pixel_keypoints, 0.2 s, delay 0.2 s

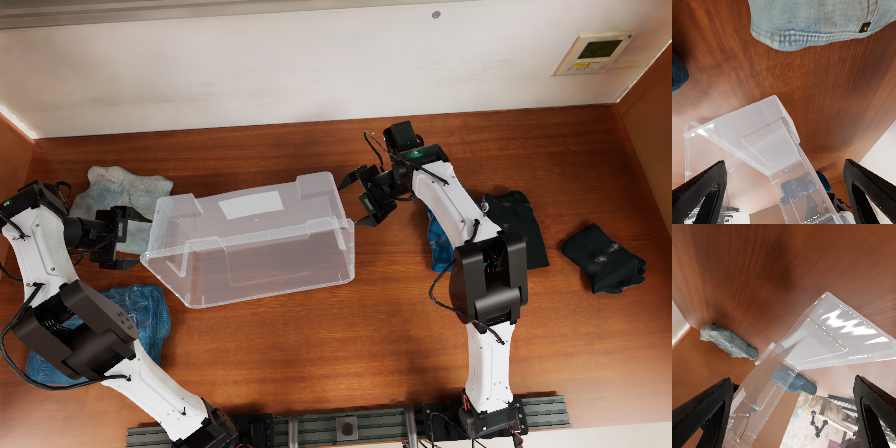R 28 -41 910, -69 30 65, 48 87 11, 79. L -401 35 867, 48 13 87, 7 -99 11, 79. Camera 955, -1 -38 -92

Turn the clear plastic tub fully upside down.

R558430498502425490521492485 L256504512316475507313549505
